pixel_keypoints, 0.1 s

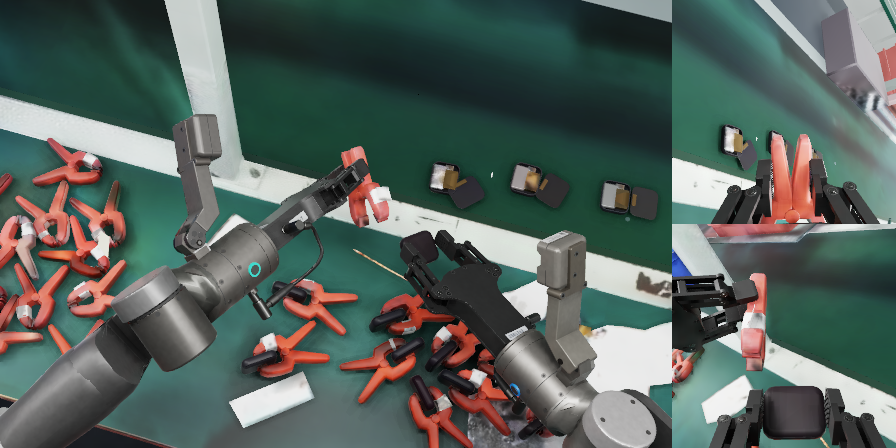R 96 26 966, -57 -66 50, 79 -27 54, 40. L 15 -54 971, 64 -53 55, 56 -16 -81, 23. Camera 1049, 0 -37 -93

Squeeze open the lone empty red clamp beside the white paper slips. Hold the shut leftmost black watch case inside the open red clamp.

R667661500576547505608528496 L447514503531418510517425494
